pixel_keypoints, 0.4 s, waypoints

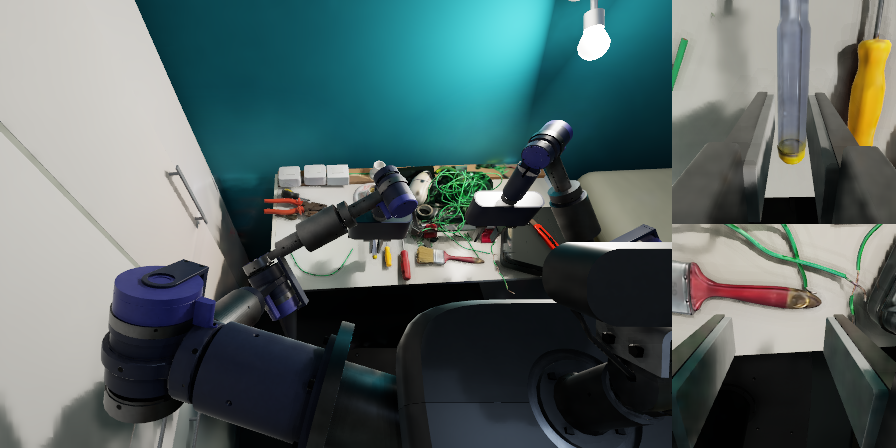R 405 35 968, 0 56 83, 100 0 0, 40. L 112 72 1032, 0 57 83, 100 0 0, 14. Camera 943, 0 -56 -83

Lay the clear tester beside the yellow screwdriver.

R665479501638518500657518501 L541510527541543525534543525
